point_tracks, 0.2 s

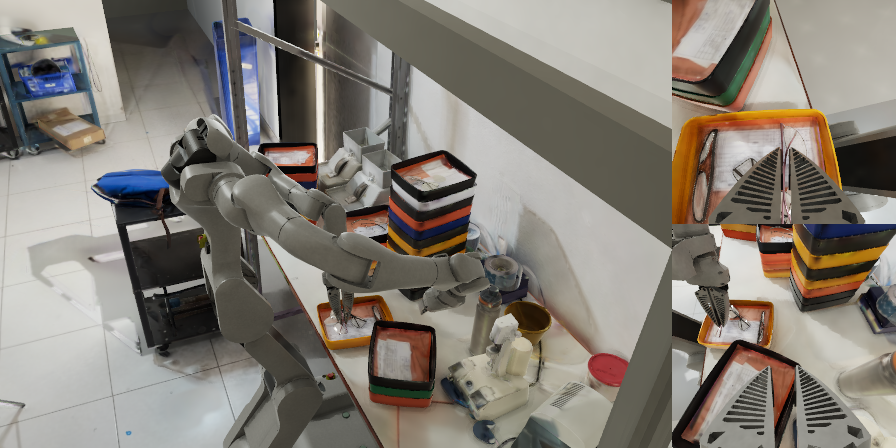R 257 236 1742, -15 38 91, 96 -16 22, 29. L 21 297 1953, 9 98 20, -99 11 -11, 9. Camera 1410, 0 -83 -56
0: (441.6, 297.4, 1.632)
1: (420.3, 310.8, 1.736)
2: (436.7, 307.4, 1.747)
10: (339.6, 282.3, 1.929)
11: (338.3, 319.9, 1.951)
12: (347.4, 318.7, 1.955)

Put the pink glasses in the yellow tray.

0: (441.5, 297.4, 1.632)
1: (420.1, 310.8, 1.737)
2: (436.9, 307.3, 1.748)
10: (339.7, 284.7, 1.931)
11: (339.4, 321.9, 1.954)
12: (345.7, 321.2, 1.956)
